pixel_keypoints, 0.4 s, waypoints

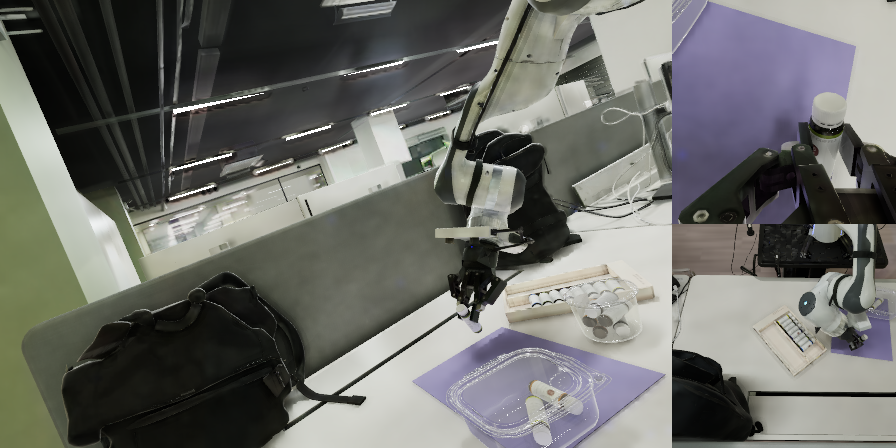R 287 198 780, -30 91 -27, -56 6 82, 23. Camera 413, -36 -93 -5

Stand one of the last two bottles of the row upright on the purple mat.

R641582484619649482612647460
